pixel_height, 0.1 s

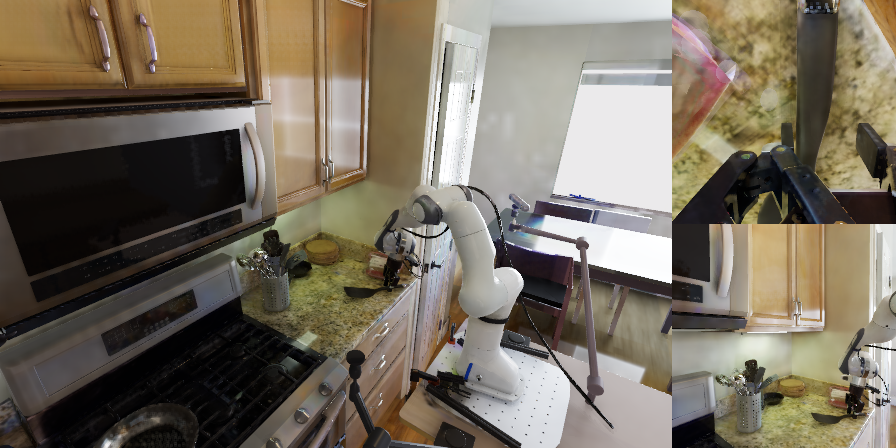R 256 962 1510, -19 98 -6, 24 -1 -97, 51. Camera 985, 0 38 92, 100 0 0

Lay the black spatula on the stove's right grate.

R387288009500501501460
